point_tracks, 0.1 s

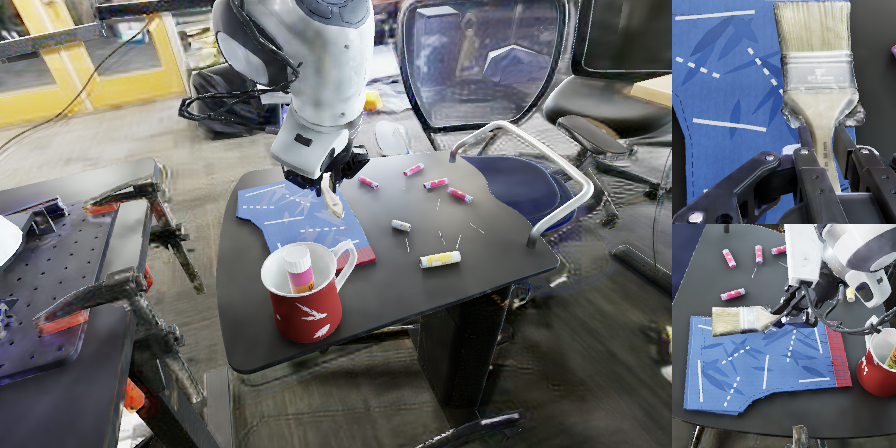R -19 -63 641, -5 40 91, 96 -23 16, 21. Camera 414, -9 -78 -61
0: (326.8, 145.7, 0.532)
1: (313.4, 189.9, 0.638)
2: (336.3, 184.7, 0.644)

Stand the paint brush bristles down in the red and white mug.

0: (304.5, 87.2, 0.485)
1: (302.1, 157.0, 0.580)
2: (315.0, 154.8, 0.583)
